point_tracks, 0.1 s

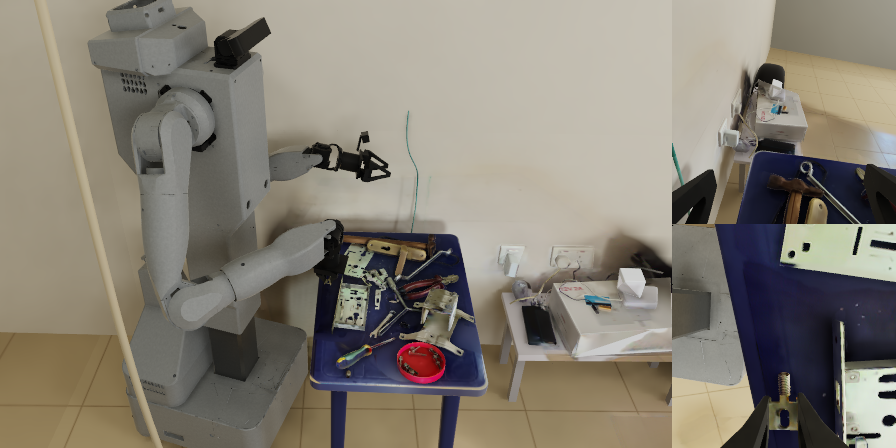R -22 166 1986, -3 65 76, 97 19 -12, 17. L 156 -170 2075, 98 20 8, 0 40 -92, 89. Camera 1302, 0 -83 -56
0: (329.6, 254.6, 1.895)
1: (322.6, 277.9, 1.988)
2: (334.6, 280.4, 1.983)
10: (348.5, 161.8, 2.065)
11: (386.9, 175.5, 2.025)
12: (384.6, 164.2, 2.125)

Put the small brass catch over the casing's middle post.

0: (330.2, 251.7, 1.887)
1: (326.7, 276.0, 1.979)
2: (333.2, 277.2, 1.977)
10: (348.5, 161.8, 2.065)
11: (386.9, 175.4, 2.025)
12: (384.6, 164.2, 2.125)
